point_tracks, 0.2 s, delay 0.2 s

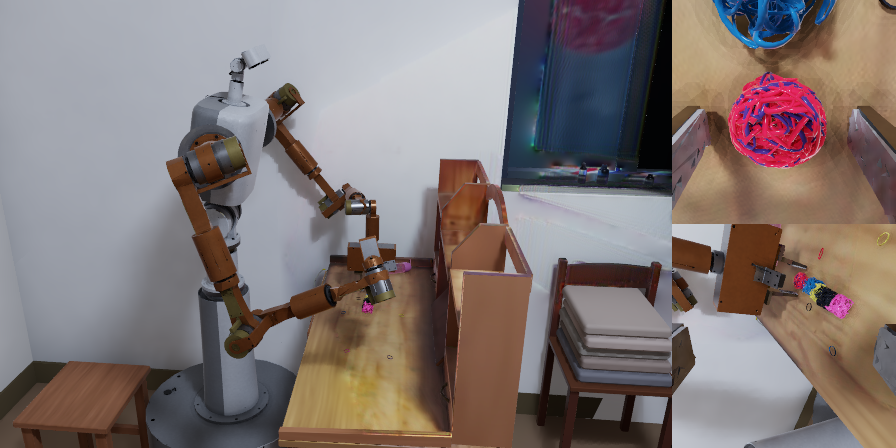R 109 128 1661, 9 14 99, 23 96 -16, 63. L 116 210 2028, 0 94 35, -100 -3 9, 50. Camera 914, 0 -94 -34
0: (374.8, 268.4, 1.542)
1: (372.3, 256.6, 1.667)
2: (379.7, 286.2, 1.654)
10: (371.8, 254.0, 1.986)
11: (360.6, 286.8, 2.031)
12: (381.6, 287.8, 2.024)

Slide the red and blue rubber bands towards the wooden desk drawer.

0: (374.8, 268.4, 1.542)
1: (372.4, 256.8, 1.667)
2: (379.7, 286.0, 1.654)
10: (376.6, 234.3, 1.962)
11: (365.1, 268.1, 2.007)
12: (386.3, 269.0, 2.000)
